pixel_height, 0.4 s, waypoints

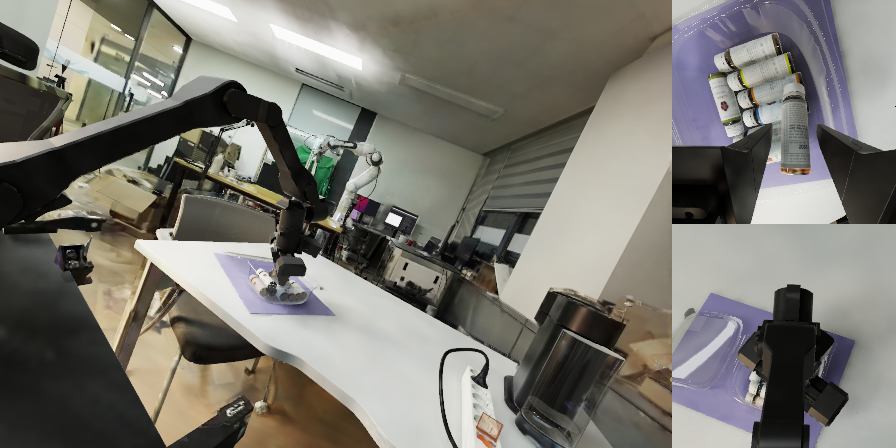R -49 245 671, 16 97 20, 41 12 -91, 41. Camera 305, 4 9 99, 92 -39 0

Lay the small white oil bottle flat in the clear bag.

R280279059500500500482
